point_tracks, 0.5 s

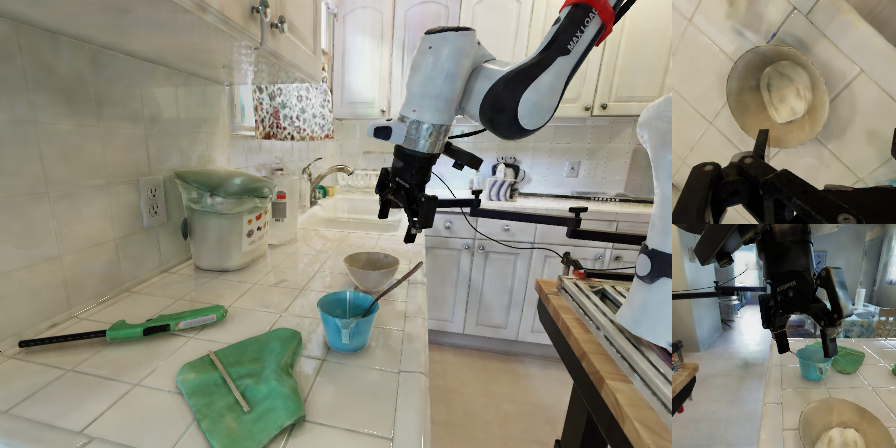R 115 13 649, -15 86 48, 42 50 -76, 89. Camera 311, 1 -97 -23
0: (410.4, 173.1, 0.591)
1: (380.1, 217.2, 0.690)
2: (411.0, 245.7, 0.608)

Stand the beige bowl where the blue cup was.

0: (408.9, 173.9, 0.591)
1: (379.1, 218.1, 0.690)
2: (410.1, 246.4, 0.608)
